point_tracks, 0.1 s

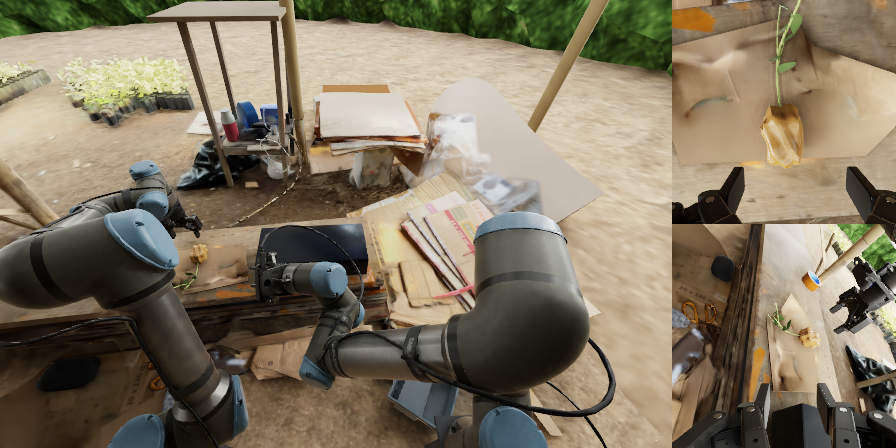R -236 155 790, -76 10 65, -7 -99 8, 45. L -571 49 1034, 1 70 71, -100 3 -2, 87. Camera 904, -1 -70 -71
0: (280.9, 278.1, 0.713)
1: (255.9, 288.1, 0.788)
2: (254.9, 265.7, 0.793)
10: (173.1, 214.1, 0.948)
11: (172.7, 237.4, 1.033)
12: (200.9, 236.5, 1.035)

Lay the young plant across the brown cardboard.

10: (166.6, 199.1, 0.912)
11: (166.7, 224.4, 0.997)
12: (196.0, 223.5, 0.999)
